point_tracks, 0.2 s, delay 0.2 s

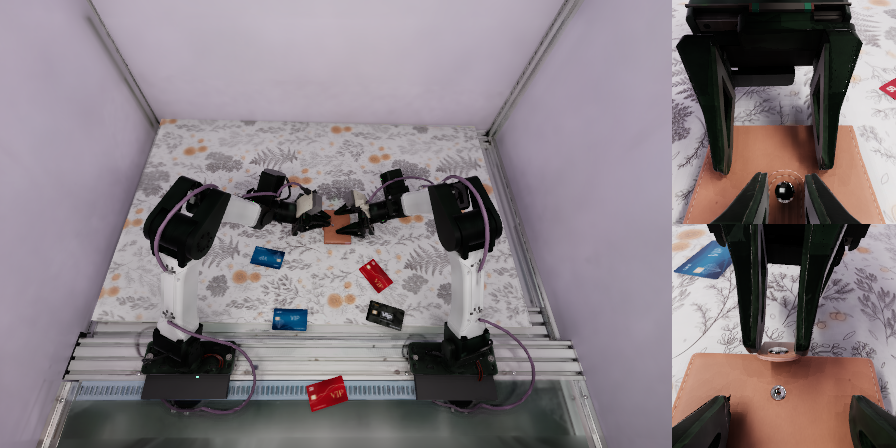R 11 -7 947, -94 23 26, -8 -87 49, 58. L -27 -11 924, 91 18 37, 3 86 -50, 19. Camera 850, 4 -49 -87
0: (380.8, 211.6, 0.915)
1: (340.9, 233.9, 0.928)
2: (338.6, 210.0, 0.966)
10: (284.3, 211.7, 0.880)
11: (326.3, 226.3, 0.914)
12: (326.1, 214.1, 0.934)

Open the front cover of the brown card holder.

0: (380.8, 214.0, 0.920)
1: (341.4, 236.4, 0.937)
2: (339.6, 212.8, 0.975)
10: (278.5, 215.3, 0.886)
11: (320.3, 228.6, 0.924)
12: (319.8, 217.4, 0.943)
